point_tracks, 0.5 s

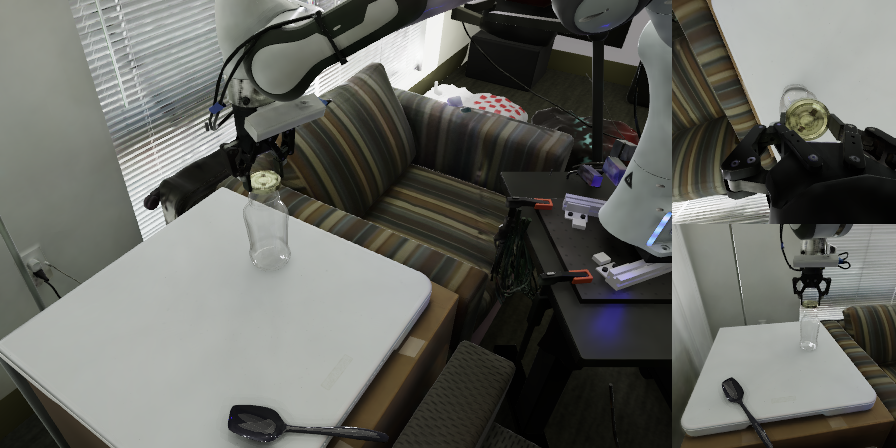R -135 -81 961, 1 78 63, -78 40 -48, 65. Camera 760, 0 -77 -63
0: (256.7, 122.4, 0.885)
1: (282.5, 172.3, 0.981)
2: (243.9, 188.7, 0.940)

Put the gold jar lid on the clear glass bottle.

0: (256.7, 128.1, 0.900)
1: (273.2, 180.5, 0.987)
2: (253.1, 189.0, 0.965)
